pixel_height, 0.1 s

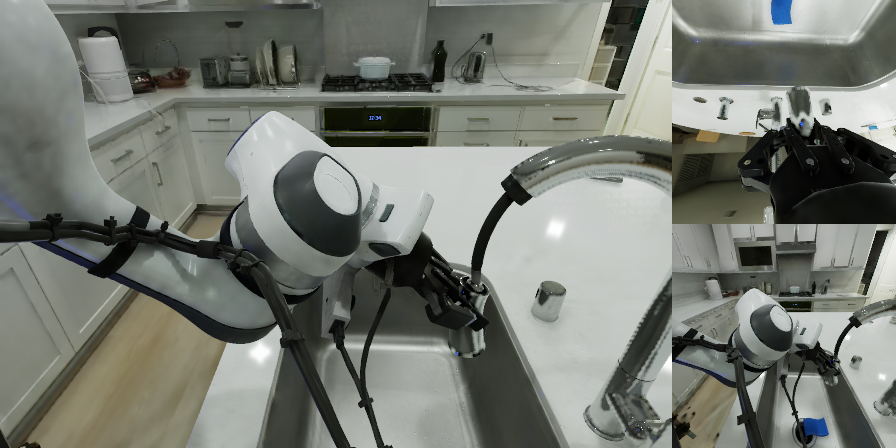R 167 336 356, 74 67 -1, 1 0 100, 38. Camera 498, -1 50 87, 100 2 0

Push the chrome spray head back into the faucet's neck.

R471308165500500501463
